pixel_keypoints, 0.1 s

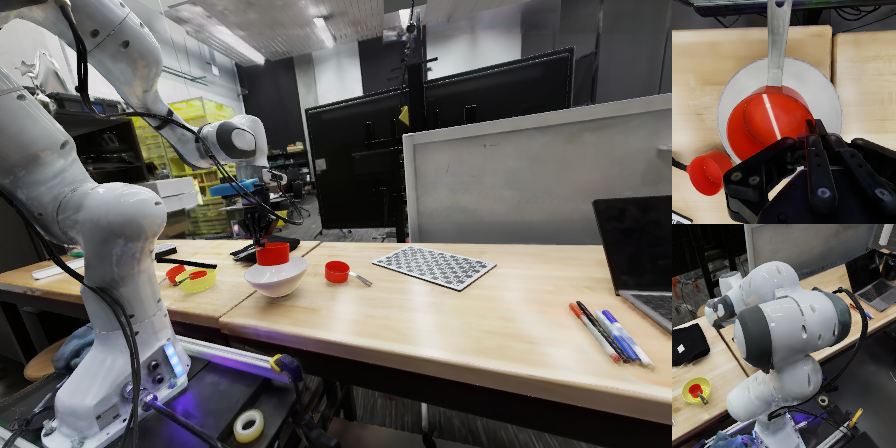R -207 66 738, 9 100 5, -89 5 45, 4. Camera 337, -13 -97 -23

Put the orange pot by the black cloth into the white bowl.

R420473498427537501423538496
